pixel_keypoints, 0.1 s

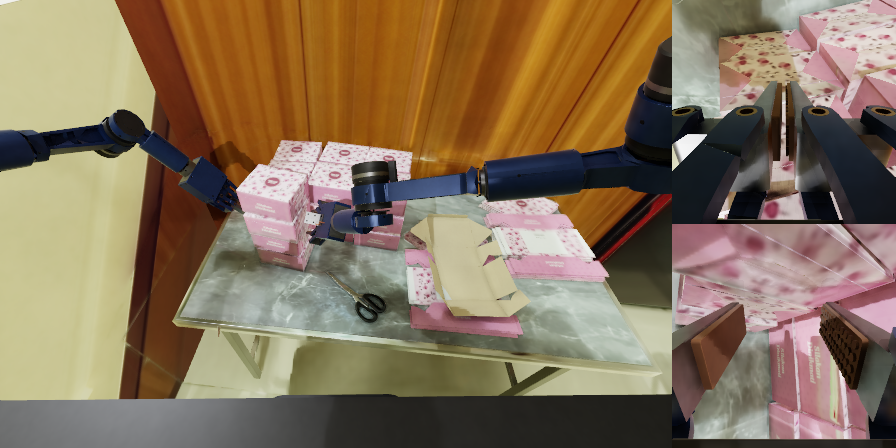R -62 -3 786, -39 1 92, 21 -97 9, 49. L -256 -38 823, 53 51 68, 23 -86 46, 2. Base. Camera 746, 0 -68 -73

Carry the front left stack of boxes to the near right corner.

R493498513474523506480482513 L376445508413475512408489507 B500500500
